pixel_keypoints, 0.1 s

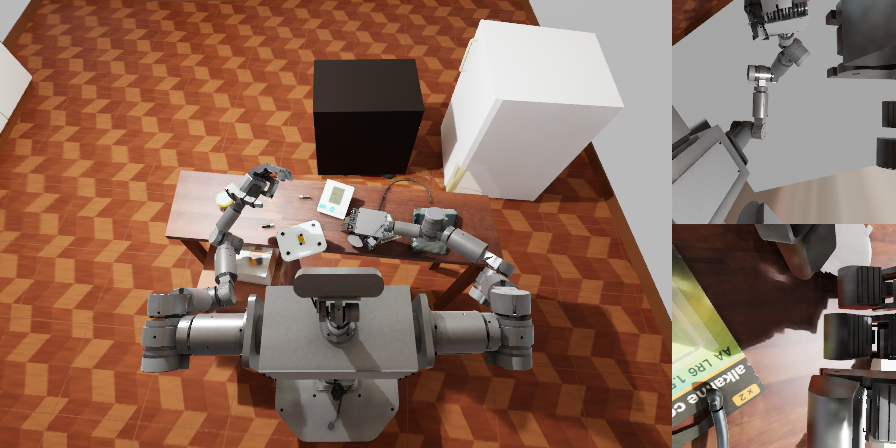R 85 41 1372, -11 39 92, 73 66 -20, 7, tips -60 -80 124, -61 -98 122, -32 -98 103, -6 -90 64. L -214 -100 1153, 64 50 -58, 72 -65 24, 89, tips -60 65 140, -78 164 130, -57 192 129, -11 105 33. Camera 1247, 0 -46 -89

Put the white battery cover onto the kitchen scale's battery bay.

R527499502520514501523518503t500501501i500500500m500501499r500500499 L417432500449438501422472499t500500500i500500500r500500500
